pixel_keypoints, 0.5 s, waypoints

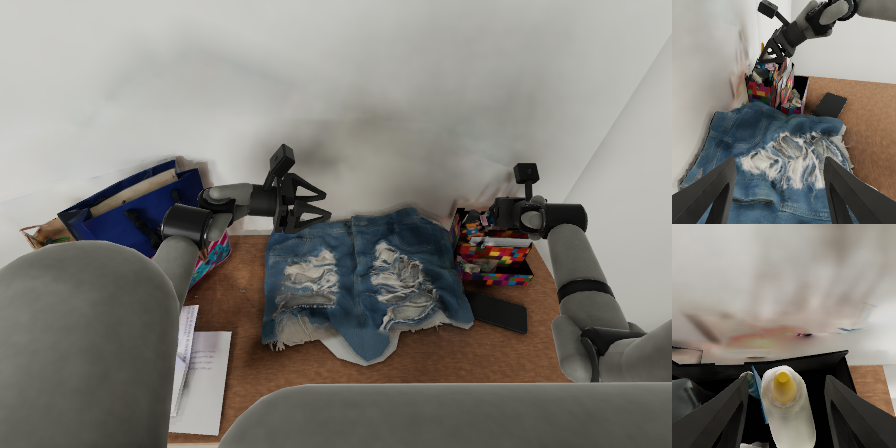R 413 -35 821, 0 -12 99, 100 0 0, 48. L -26 -35 629, 95 6 31, 19 69 -70, 55. Base. Camera 687, 0 -70 -71

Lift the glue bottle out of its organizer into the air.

R693486501661479500670479501 L422465500490494497484453503 B500500500
